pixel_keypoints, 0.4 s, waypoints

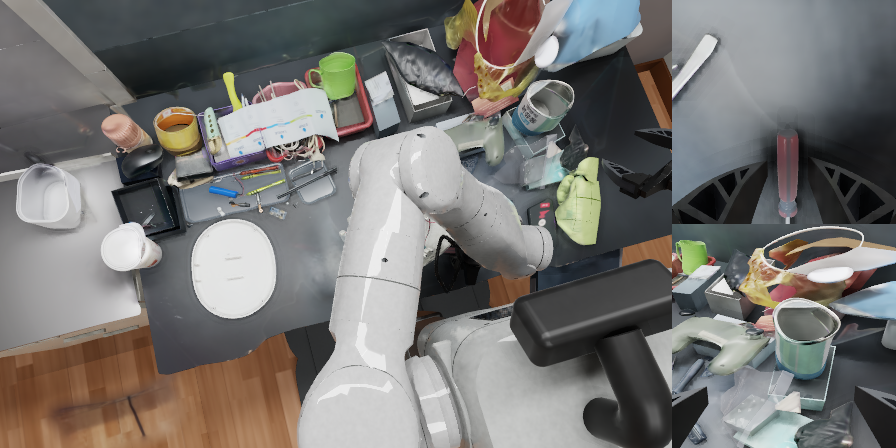R 542 -136 818, -52 -52 68, 78 -61 13, 89. L 269 59 993, -12 8 99, -4 100 -8, 36. Camera 1009, 0 -18 -98

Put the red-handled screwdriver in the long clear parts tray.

L639538511616558509616522509
